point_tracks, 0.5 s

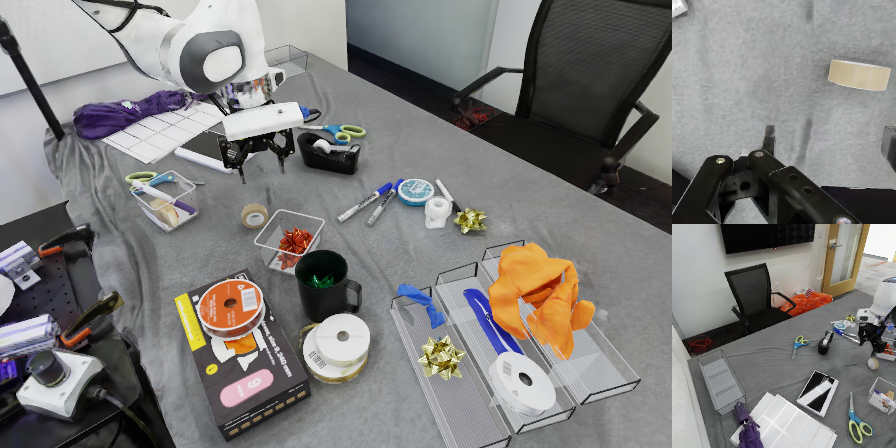R -149 -99 879, 5 74 67, -94 25 -22, 78. Camera 609, -5 -74 -67
0: (252.7, 122.8, 0.799)
1: (286.1, 170.2, 0.890)
2: (239.3, 181.1, 0.869)

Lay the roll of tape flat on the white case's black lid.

0: (238.9, 146.5, 0.778)
1: (275.1, 194.0, 0.865)
2: (226.2, 202.3, 0.853)
